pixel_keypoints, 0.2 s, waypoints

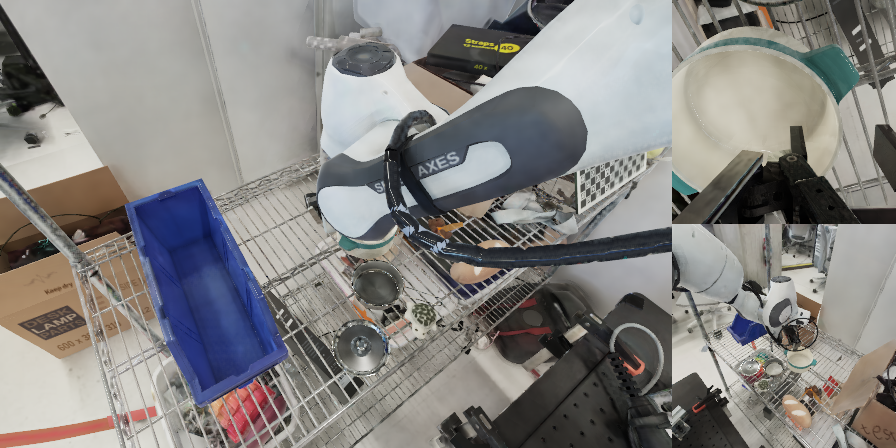R 11 -7 668, -5 49 87, -97 19 -17, 46. Camera 583, 2 -65 -76

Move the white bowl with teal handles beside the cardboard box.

R508447527517495524487502525
